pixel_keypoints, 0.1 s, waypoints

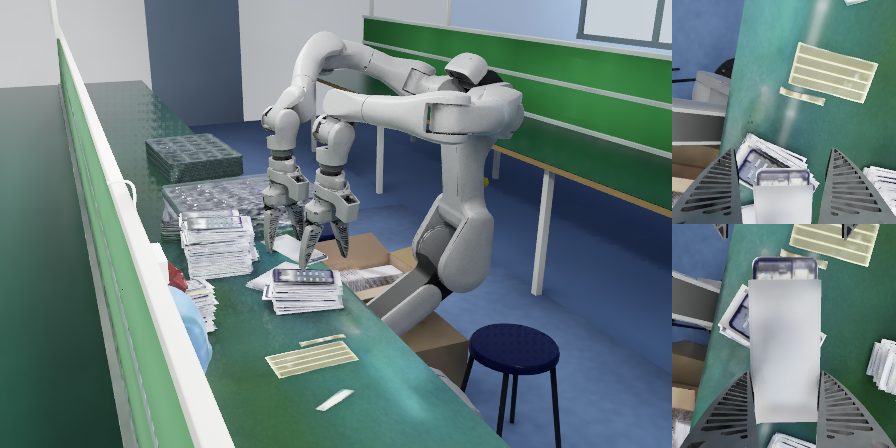R -139 52 1865, 0 94 35, -79 21 -57, 88. L -31 90 1732, -8 89 45, -79 21 -57, 119. Camera 867, 0 -94 -34

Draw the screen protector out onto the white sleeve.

R448466500459524494439532506 L490490503465563504506544501
